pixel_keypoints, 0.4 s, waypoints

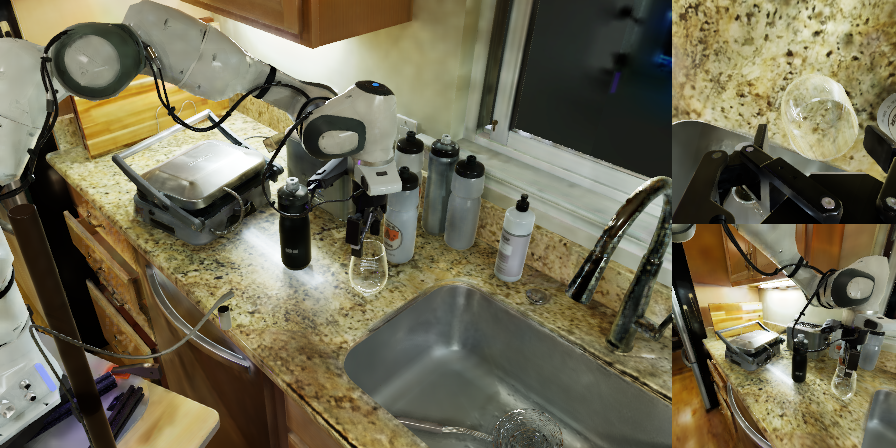R 63 45 1178, -2 84 55, 46 -48 75, 82. Camera 830, 0 -82 -57

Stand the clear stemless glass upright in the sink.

R535477517522569518544527519
